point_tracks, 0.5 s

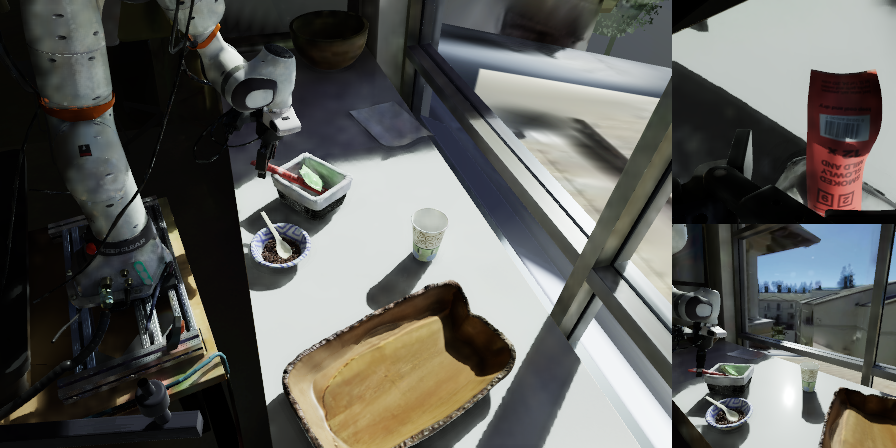R -192 -154 1315, -18 69 70, 16 -68 71, 88. Camera 895, -1 -72 -69
0: (270.1, 132.1, 1.230)
1: (261.0, 180.1, 1.276)
2: (271.4, 156.5, 1.353)

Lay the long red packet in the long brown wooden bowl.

0: (270.3, 131.8, 1.230)
1: (263.1, 175.2, 1.290)
2: (269.6, 160.5, 1.339)
